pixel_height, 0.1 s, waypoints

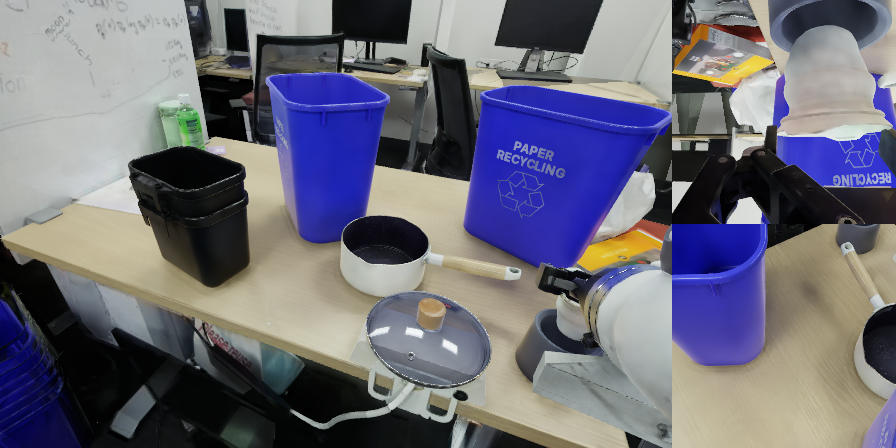R 335 302 335, 42 50 76, -87 0 49, 75. Camera 459, 1 54 84, 100 -3 0

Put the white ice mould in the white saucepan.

R596285163499501500490
